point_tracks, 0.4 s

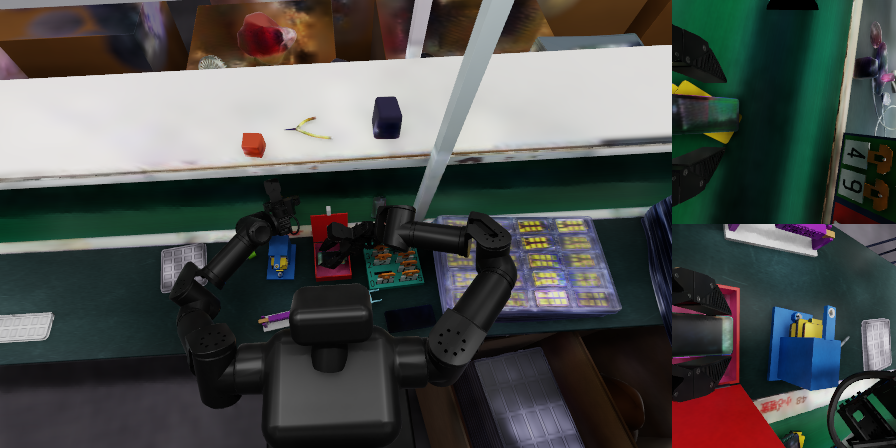R -41 114 1315, -61 41 68, -8 -88 46, 49. L -205 -84 1423, -17 -22 96, 96 -25 11, 75. Camera 1274, -2 -46 -89
0: (346.0, 244.2, 1.234)
1: (324.7, 266.4, 1.299)
2: (323.5, 247.9, 1.331)
10: (282.4, 207.1, 1.307)
11: (293.7, 198.4, 1.428)
12: (268.9, 204.5, 1.417)

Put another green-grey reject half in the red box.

0: (345.6, 245.2, 1.240)
1: (324.4, 264.7, 1.310)
2: (323.5, 251.3, 1.333)
10: (282.4, 207.1, 1.307)
11: (293.8, 198.4, 1.428)
12: (268.7, 204.6, 1.417)
